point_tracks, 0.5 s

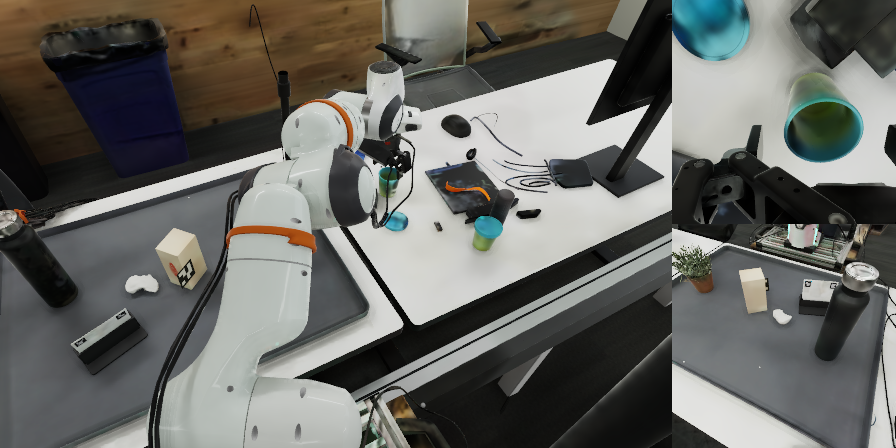R 150 -154 1240, 12 60 79, -68 -53 51, 88. Camera 892, 0 -68 -73
0: (386.9, 139.3, 1.145)
1: (402.1, 179.7, 1.213)
2: (374.4, 162.1, 1.267)

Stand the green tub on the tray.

0: (387.7, 147.8, 1.179)
1: (402.6, 186.3, 1.248)
2: (375.7, 168.6, 1.302)
